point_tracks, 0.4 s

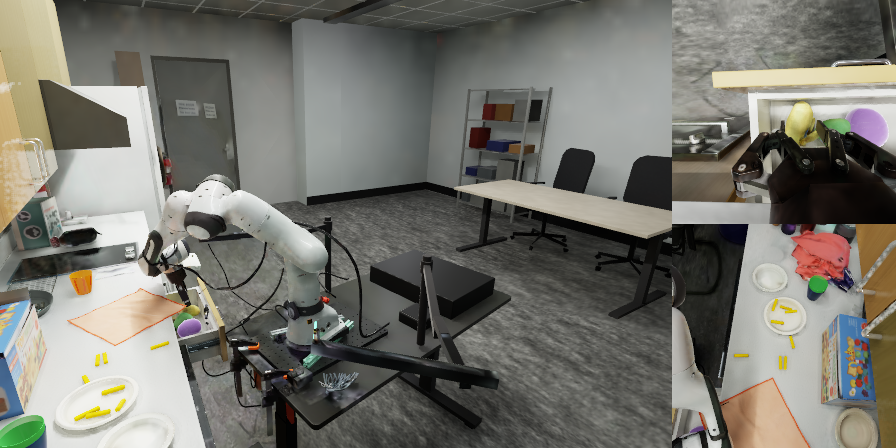R -637 330 1615, 17 89 43, 47 31 -83, 58. Camera 716, 0 -95 -30
0: (177.3, 277.9, 1.563)
1: (185.8, 296.7, 1.647)
2: (188.5, 305.5, 1.583)

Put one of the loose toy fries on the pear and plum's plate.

0: (170.7, 268.2, 1.518)
1: (180.7, 287.0, 1.605)
2: (183.7, 295.9, 1.542)
